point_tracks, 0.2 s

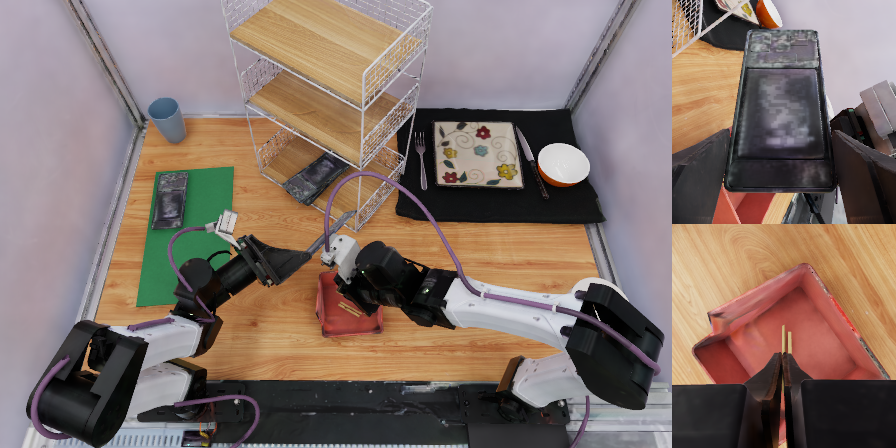R 23 136 929, -62 1 78, 52 -74 42, 1. L -71 56 892, 78 -57 26, 30 -4 -95, 75. Camera 971, -2 -51 -86
0: (391.1, 300.3, 0.835)
1: (344.7, 297.6, 0.924)
2: (350.3, 288.8, 0.933)
10: (245.8, 292.2, 0.860)
11: (304.4, 254.1, 0.847)
12: (293.3, 253.0, 0.937)

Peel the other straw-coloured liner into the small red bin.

0: (391.0, 300.3, 0.835)
1: (342.8, 300.5, 0.921)
2: (352.1, 285.9, 0.936)
10: (245.3, 290.8, 0.868)
11: (303.0, 256.1, 0.878)
12: (293.8, 251.8, 0.927)
